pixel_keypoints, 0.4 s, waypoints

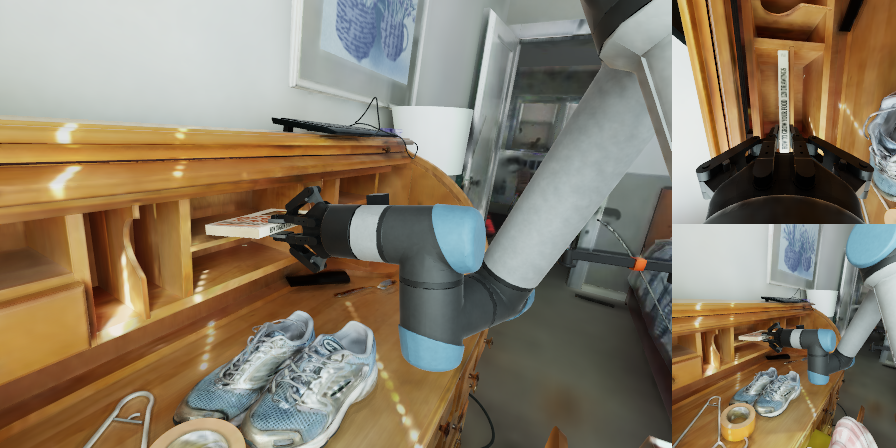R -89 5 556, -82 -4 58, 7 98 16, 15. Camera 430, 7 -96 -26

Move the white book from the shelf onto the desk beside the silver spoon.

R549494416476480429477500425
